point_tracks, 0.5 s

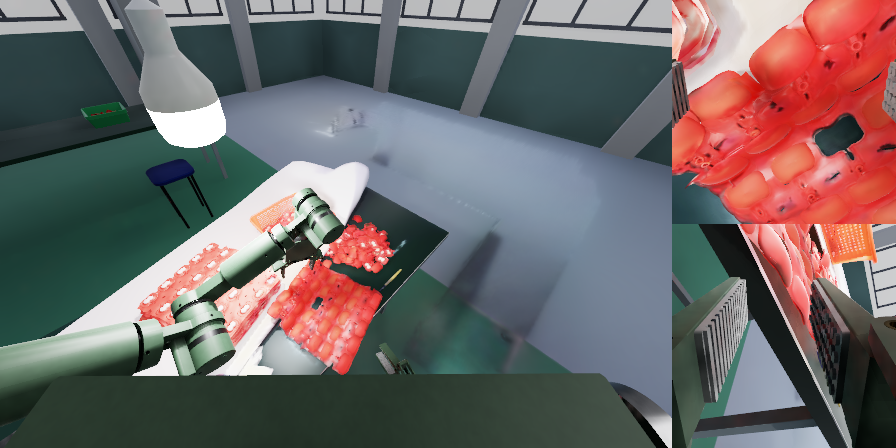R 141 386 675, -46 -47 75, 21 -88 -42, 32. L -129 158 751, -19 61 77, 91 -20 38, 85. Base. Camera 781, 1 -71 -70
0: (411.5, 395.2, 0.584)
1: (380.5, 358.6, 0.686)
2: (385.7, 347.6, 0.664)
10: (299.2, 253.1, 0.659)
11: (312.0, 267.3, 0.771)
12: (281.3, 276.1, 0.732)
base: (0.000, 0.000, 0.000)

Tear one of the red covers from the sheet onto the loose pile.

0: (397.5, 411.2, 0.593)
1: (358.5, 380.5, 0.665)
2: (360.4, 374.9, 0.629)
10: (321.4, 265.4, 0.645)
11: (334.0, 277.7, 0.755)
12: (310.7, 299.0, 0.698)
